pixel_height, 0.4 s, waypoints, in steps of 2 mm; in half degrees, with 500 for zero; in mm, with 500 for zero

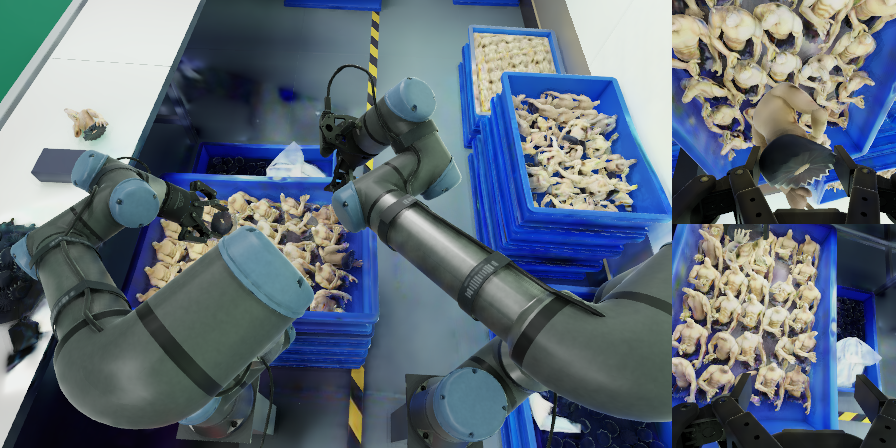R -19 730 554, -48 86 18, -4 -23 97, 87. L -271 836 480, 56 82 11, 9 -19 98, 64. Camera 1600, 0 87 50, 100 0 0

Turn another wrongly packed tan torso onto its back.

R327171435500500500501 L231234407487521457460
